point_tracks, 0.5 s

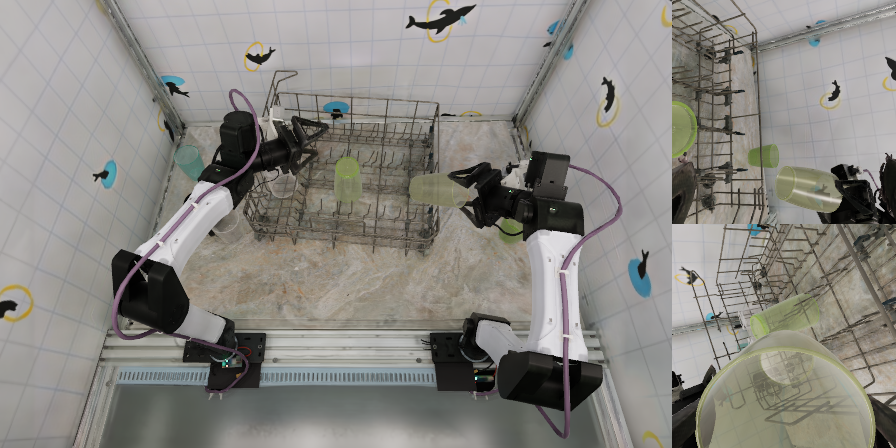R 261 -73 791, -54 -27 80, 40 76 52, 75. L -41 -185 825, 85 -34 40, 28 -36 -89, 95. Camera 954, -4 -49 -87
0: (509.5, 202.5, 0.695)
1: (453.1, 171.5, 0.766)
2: (463.2, 207.4, 0.816)
10: (267.9, 155.1, 0.776)
11: (324.3, 125.6, 0.773)
12: (312.0, 154.7, 0.876)

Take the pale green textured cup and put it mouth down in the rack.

0: (465.6, 175.0, 0.732)
1: (415.3, 139.2, 0.753)
2: (411.4, 158.0, 0.797)
10: (283.1, 183.5, 0.774)
11: (329.3, 139.0, 0.744)
12: (334.3, 172.3, 0.846)
